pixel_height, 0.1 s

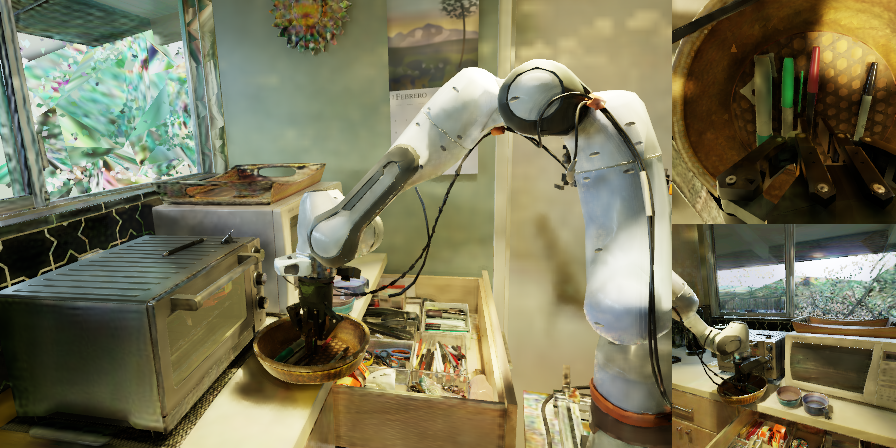R -73 474 886, -10 99 -5, 86 6 -50, 19. Camera 741, -1 22 98, 100 5 0

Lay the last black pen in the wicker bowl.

R311319333503498505508
